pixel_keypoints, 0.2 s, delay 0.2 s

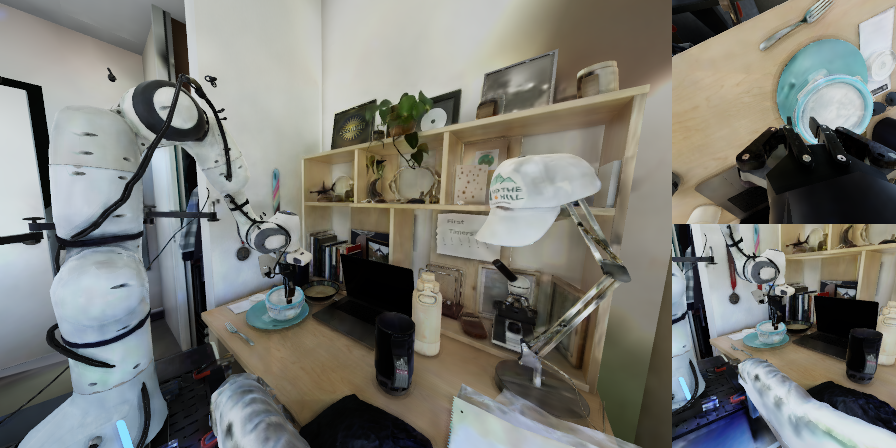R -187 290 827, -6 96 27, -40 -27 88, 36. Camera 505, 0 -99 -12

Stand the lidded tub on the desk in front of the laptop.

R453581510454625520451615507
